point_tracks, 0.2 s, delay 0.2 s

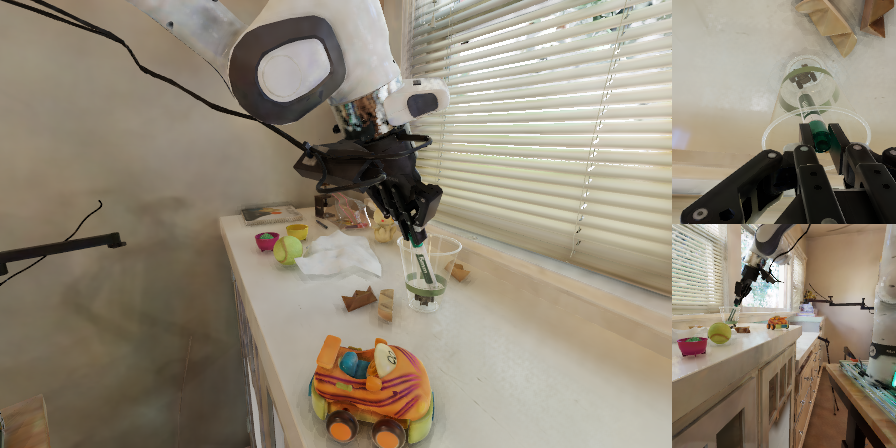R 115 13 485, 39 79 48, -54 -23 81, 18. Camera 281, -1 -96 -28
0: (388.7, 161.5, 0.427)
1: (423.4, 236.1, 0.470)
2: (404.7, 229.7, 0.500)

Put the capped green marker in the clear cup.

0: (386.5, 162.5, 0.429)
1: (416.7, 234.9, 0.479)
2: (406.7, 231.5, 0.496)
